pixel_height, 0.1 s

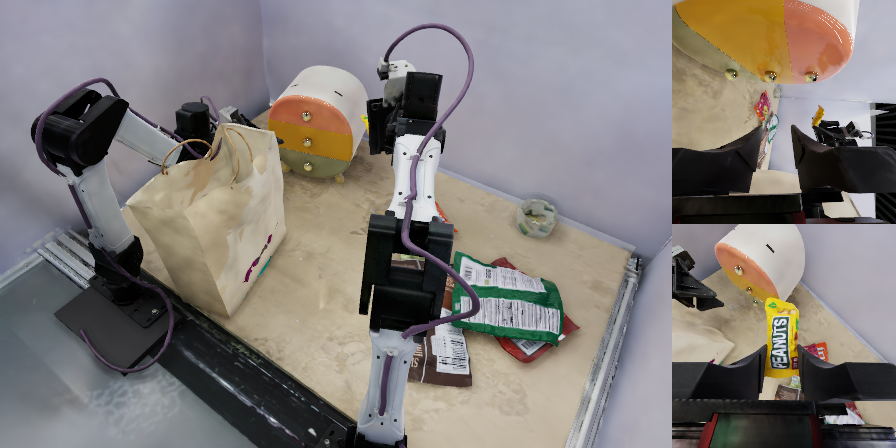R 96 540 739, -23 44 87, 97 1 25, 45. L -143 650 848, 88 20 43, 19 -98 6, 44. Camera 819, 0 73 68, 100 0 0

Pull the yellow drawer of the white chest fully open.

R383138279500500500491 L274142172497488494501
